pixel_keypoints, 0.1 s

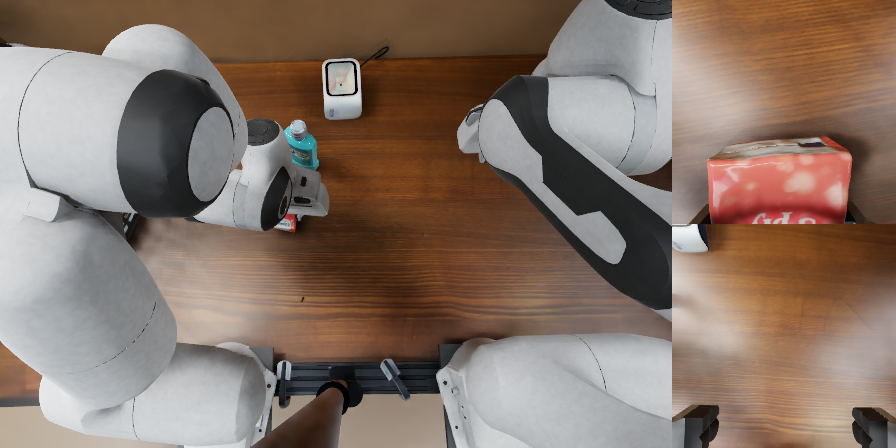R 274 -106 639, 1 34 94, 100 -3 0, 78. L -113 -22 924, 4 45 89, 99 9 -9, 44. Camera 896, -1 -32 -95

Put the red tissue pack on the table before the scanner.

L441443504461487504438484503
